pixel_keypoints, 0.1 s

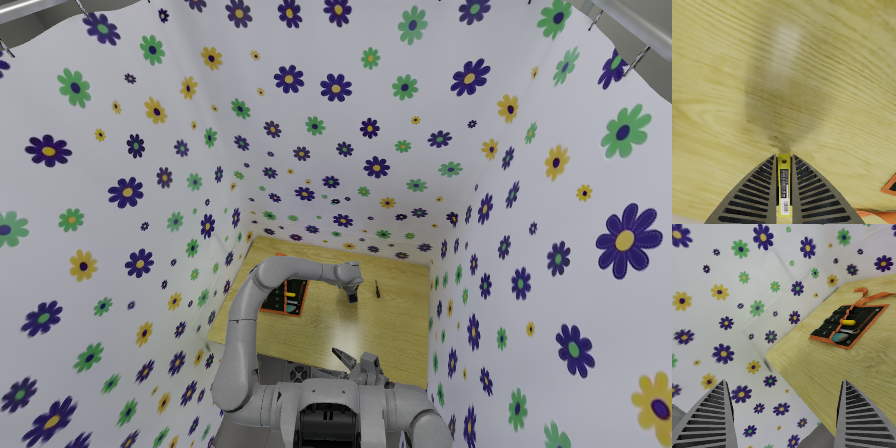R -40 504 1015, -85 -15 50, 52 -15 84, 119. L 45 303 1333, -6 35 94, -98 16 -12, 14. Camera 1293, -1 -62 -79

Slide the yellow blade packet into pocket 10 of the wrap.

R518723500478720500499688500 L505587500500595498503592499
